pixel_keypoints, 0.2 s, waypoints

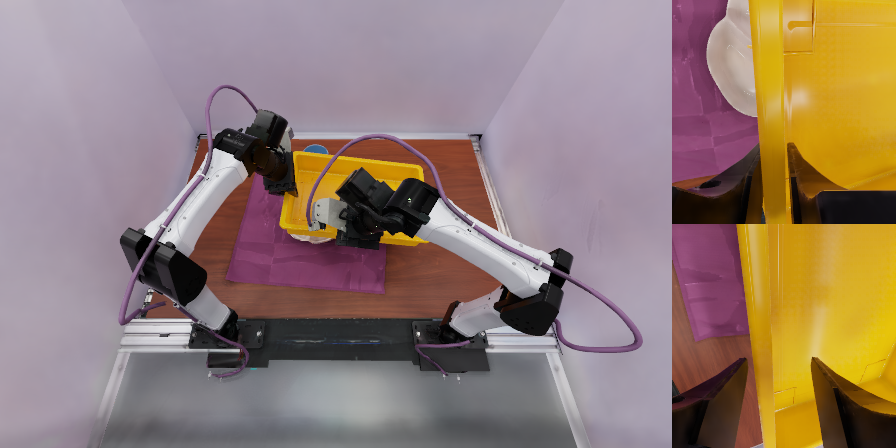R 63 13 697, -32 14 94, 8 -98 18, 50. L -118 -86 762, 25 9 97, 97 -7 -24, 13. Camera 853, 0 -48 -88

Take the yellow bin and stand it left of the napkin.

R548498501525529501527491501 L435434495461448495455450493
